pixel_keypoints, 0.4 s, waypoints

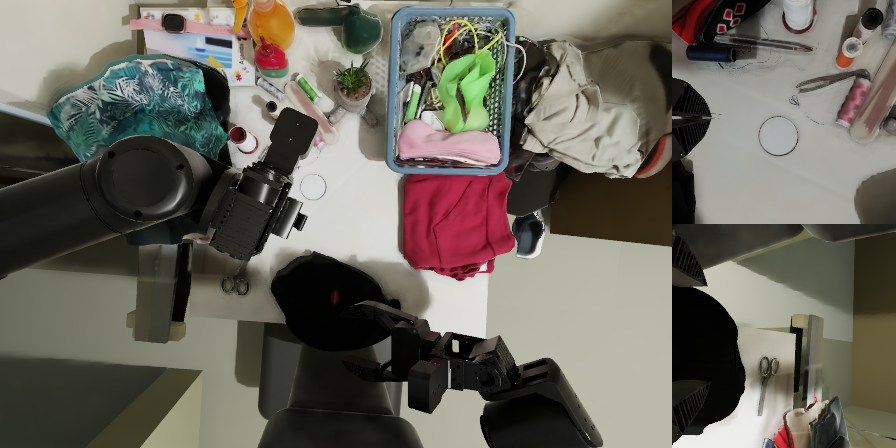R 14 192 603, -87 -1 49, -1 -100 -4, 73. L -92 -26 597, -1 -5 100, 91 42 3, 1. Camera 706, 1 4 -100

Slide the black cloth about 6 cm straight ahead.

R575666501508679500507617502 L434477501451481501443474501
